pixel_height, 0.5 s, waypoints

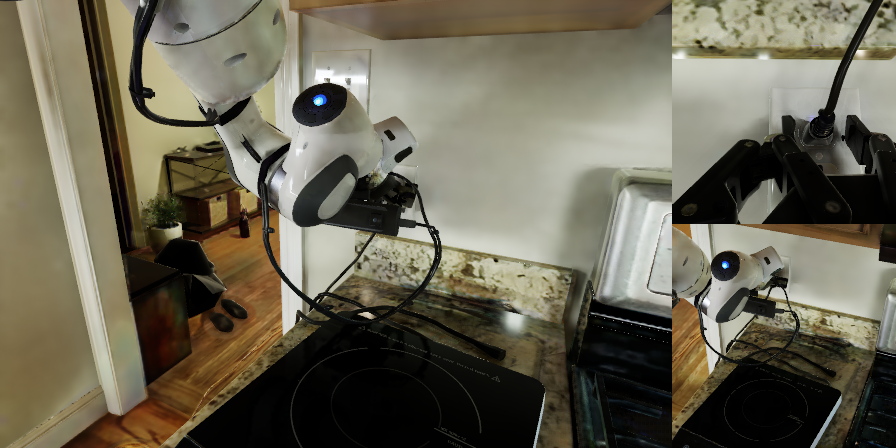R 109 210 734, 38 58 72, -89 0 46, 40. Camera 386, 0 32 95, 100 -1 0

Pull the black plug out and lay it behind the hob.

R392204176501499501460
